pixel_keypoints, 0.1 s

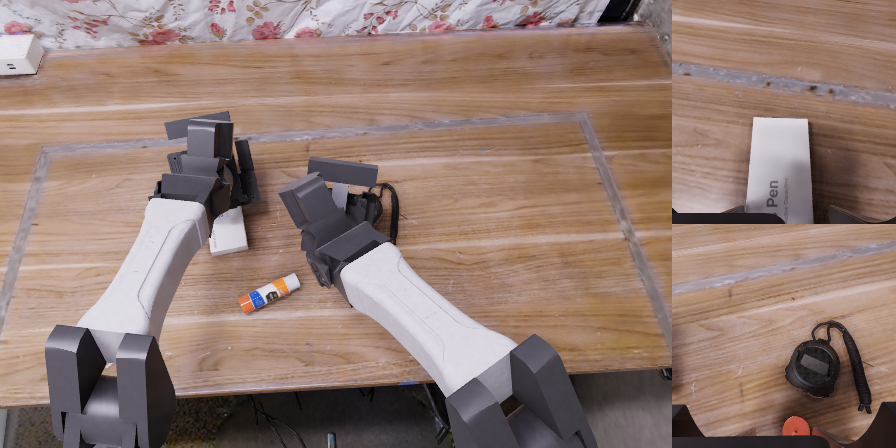R 3 20 801, 9 -31 95, 99 14 -5, 49. L -192 -46 862, -16 -24 96, 97 -21 11, 73. Camera 760, 0 -48 -88

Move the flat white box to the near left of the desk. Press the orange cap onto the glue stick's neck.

R500569537486527535529535532 L383484506415456506361471507
